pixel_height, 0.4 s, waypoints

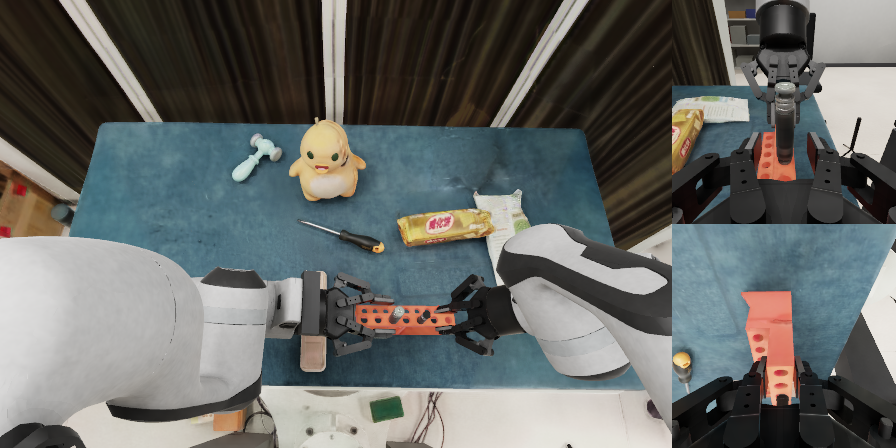R 196 731 126, -57 82 1, -1 0 -100, 22. L 83 698 127, 96 27 -1, -1 0 -100, 42. Camera 831, 0 92 39, 100 0 0

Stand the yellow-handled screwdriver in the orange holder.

R447321100499500500479 L366294138503521536499
